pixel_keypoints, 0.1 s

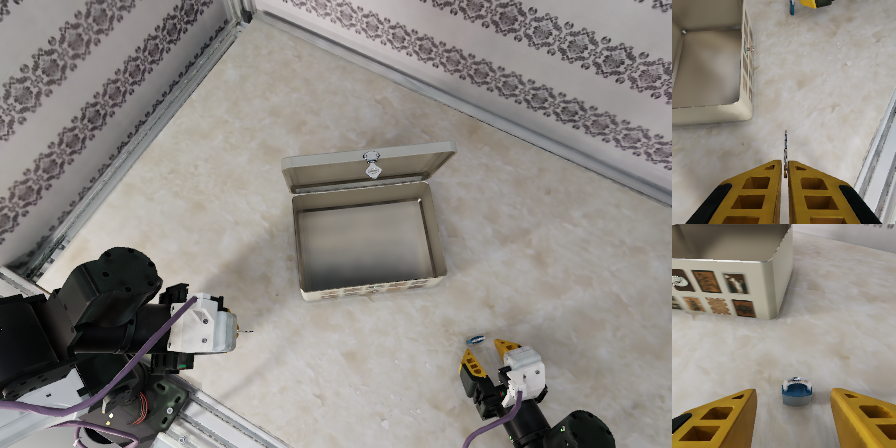R 234 201 679, -26 -69 68, 96 -27 10, 44. L -141 143 568, 71 21 67, 3 94 -33, 1. Camera 752, 1 -34 -94

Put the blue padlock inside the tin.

R686799518626695513665677512 L302654500394670502395652499
